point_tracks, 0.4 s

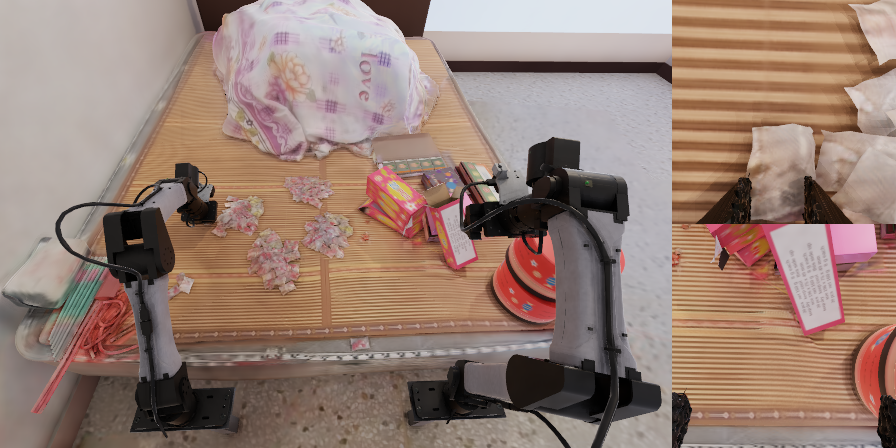R 321 6 631, -2 18 98, 100 -3 3, 94. L -425 -14 1001, -5 31 95, 100 -2 6, 27. Camera 801, 2 -62 -78
0: (524.7, 214.6, 0.513)
1: (461.4, 227.6, 0.629)
2: (514.6, 225.9, 0.633)
10: (194.8, 207.0, 0.887)
11: (216.2, 219.7, 1.003)
12: (201.9, 220.1, 1.000)

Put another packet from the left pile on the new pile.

0: (524.7, 214.6, 0.513)
1: (461.4, 227.6, 0.629)
2: (514.5, 225.8, 0.632)
10: (191.3, 201.3, 0.863)
11: (213.5, 213.3, 0.980)
12: (199.7, 213.6, 0.977)
